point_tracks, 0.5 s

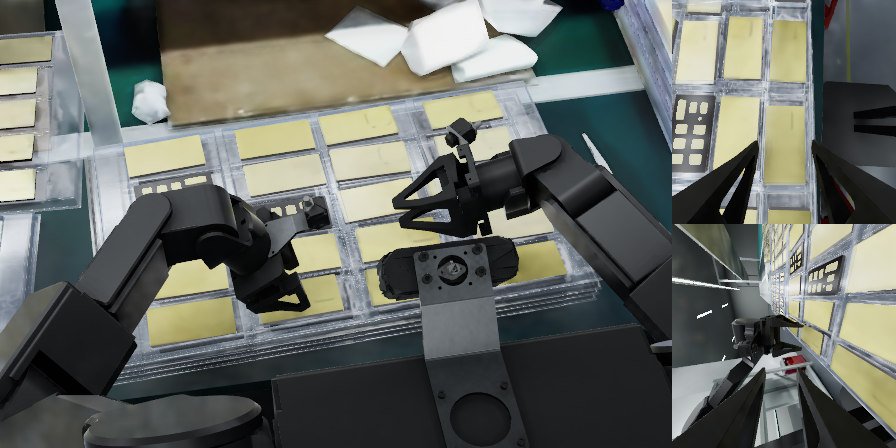R 82 -15 1343, -95 28 10, 25 57 78, 35. L -49 71 1374, 53 44 73, 23 75 -62, 60. Camera 1170, 0 -62 -78
0: (505.5, 181.5, 1.331)
1: (401.1, 197.1, 1.321)
2: (410.7, 224.5, 1.364)
10: (235.5, 240.9, 1.287)
11: (302.2, 310.2, 1.349)
12: (288.0, 258.0, 1.399)

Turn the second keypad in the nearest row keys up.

0: (505.6, 181.5, 1.331)
1: (401.0, 196.7, 1.321)
2: (410.8, 224.8, 1.365)
10: (235.6, 249.5, 1.290)
11: (302.4, 317.6, 1.353)
12: (288.3, 265.1, 1.402)
